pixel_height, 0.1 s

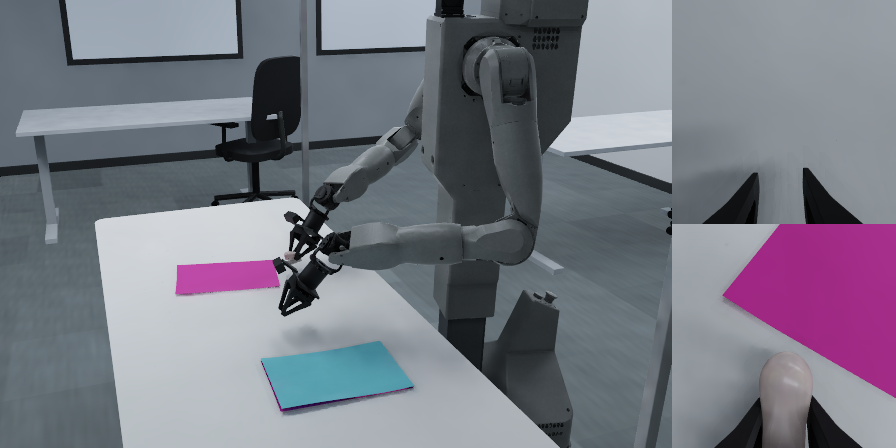R -128 815 1950, -49 73 -47, -67 2 74, 26. L -134 815 1589, -64 75 -16, -24 0 97, 27. Base. Camera 869, 0 34 94, 100 0 0

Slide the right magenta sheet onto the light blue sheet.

R295254055498492499493 L278306057499500501501
